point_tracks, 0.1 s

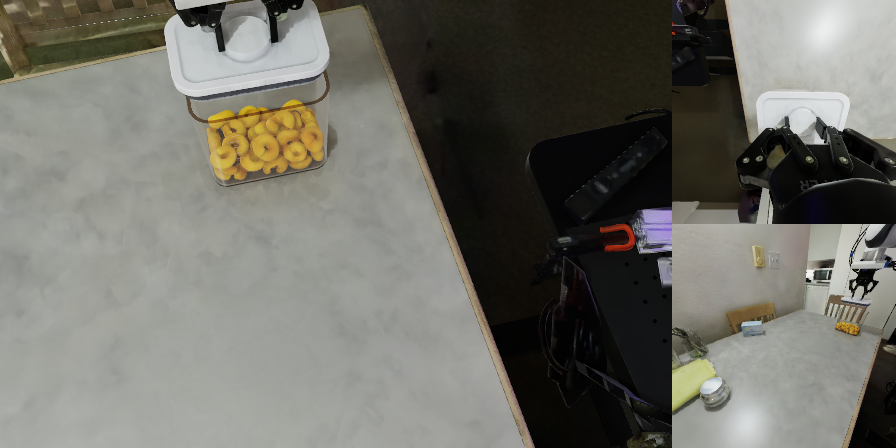R -91 -191 743, -2 46 89, -97 20 -12, 49. Camera 819, 0 -44 -90
0: (233.3, -62.5, 0.637)
1: (279.6, 27.9, 0.748)
2: (211.4, 39.5, 0.739)

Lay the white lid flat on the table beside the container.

0: (241.3, -37.1, 0.602)
1: (270.5, 55.5, 0.711)
2: (241.0, 61.0, 0.708)
